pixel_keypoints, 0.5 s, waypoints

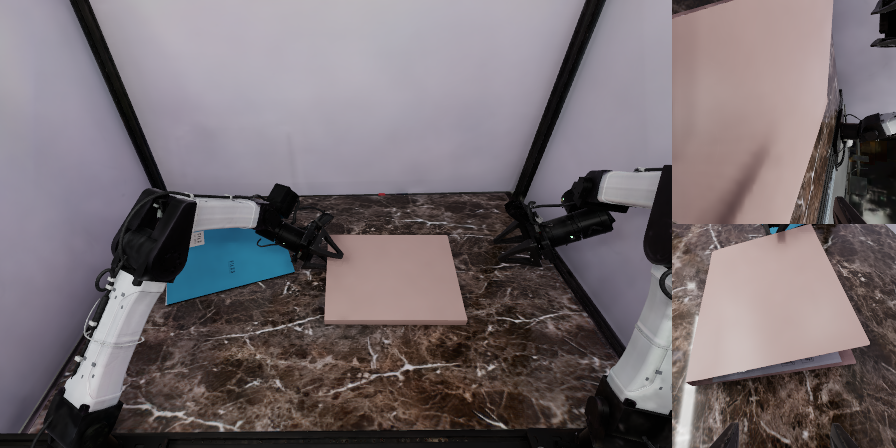R 367 55 759, -80 35 48, 18 -63 76, 54. L -6 85 823, 88 46 7, 33 -51 -79, 57. Camera 657, -2 -77 -64

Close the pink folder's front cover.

R725510501669557497662520504 L441508505490534504476563499
